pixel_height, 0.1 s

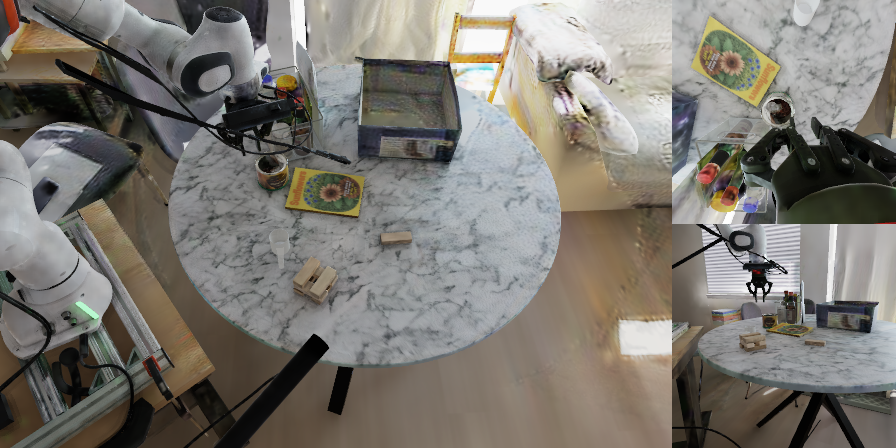R -206 799 828, 0 100 0, -92 0 -40, 35. Camera 942, 0 80 60, 100 0 0

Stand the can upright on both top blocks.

R251144136500496501500
